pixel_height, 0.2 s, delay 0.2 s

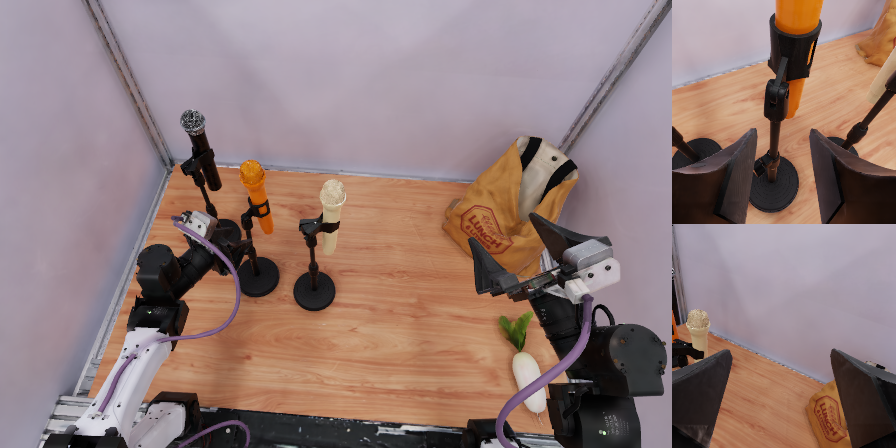R 251 483 311, -36 -27 89, 93 -19 32, 91. L -193 745 463, 56 7 83, 83 -5 -56, 46. Camera 1002, 2 83 56, 100 -2 0

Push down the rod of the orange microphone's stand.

R507233519 L244219278506495500499
